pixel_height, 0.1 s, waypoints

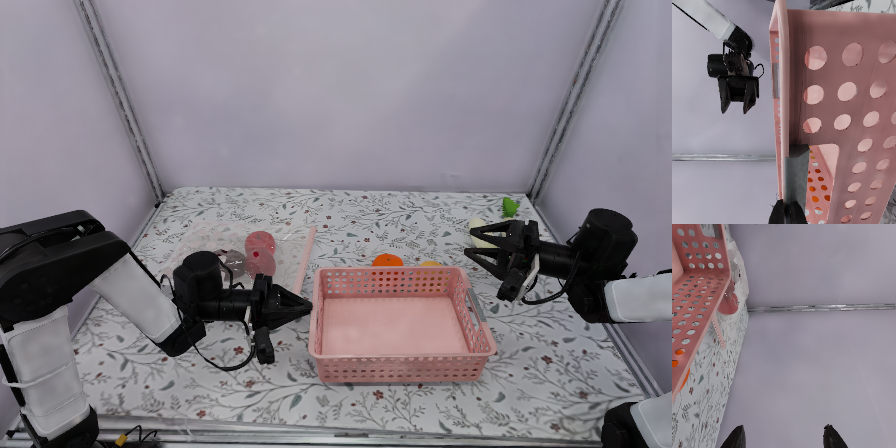R 238 444 471, -94 0 34, 1 -100 2, 42. L -60 533 402, 100 8 0, -8 99 -10, 3. Camera 668, -1 64 76, 100 1 0

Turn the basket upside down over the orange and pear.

R474243225499502500499 L274277195511505494497
